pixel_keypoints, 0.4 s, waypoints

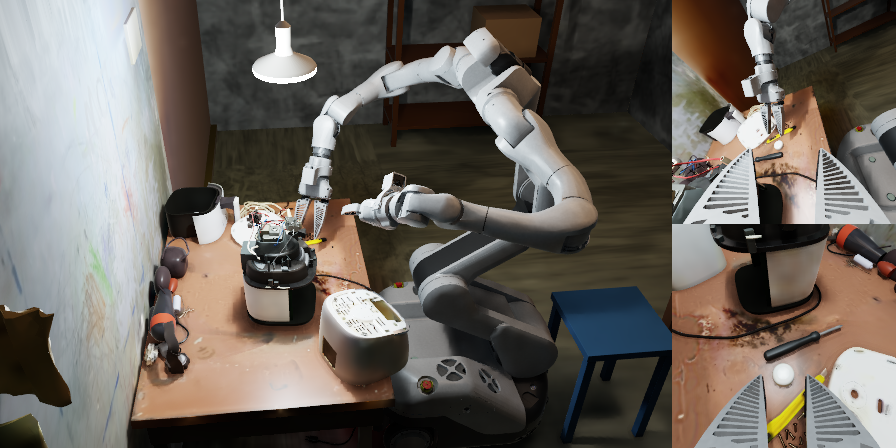R -91 28 2091, -18 98 2, -94 -18 27, 52. L 65 -21 1810, -35 7 94, 90 30 31, 83. Camera 1269, 0 -83 -56

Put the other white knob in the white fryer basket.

R475479501481539500457532501 L542483500541498501506479499
